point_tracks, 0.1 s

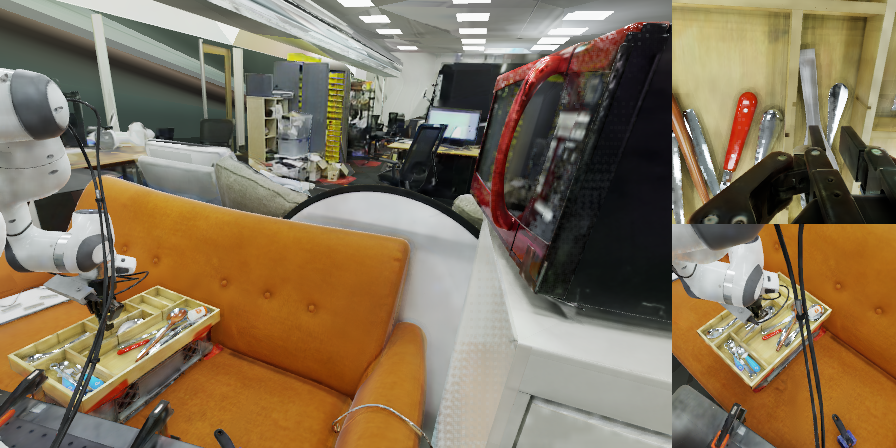R -666 291 960, -10 94 32, -93 -21 32, 18. Camera 838, 6 -93 -35
0: (101.0, 288.0, 0.921)
1: (110.9, 326.4, 0.954)
2: (101.7, 322.4, 0.966)

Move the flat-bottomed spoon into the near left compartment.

0: (100.6, 288.5, 0.923)
1: (110.4, 327.0, 0.955)
2: (101.1, 323.1, 0.967)
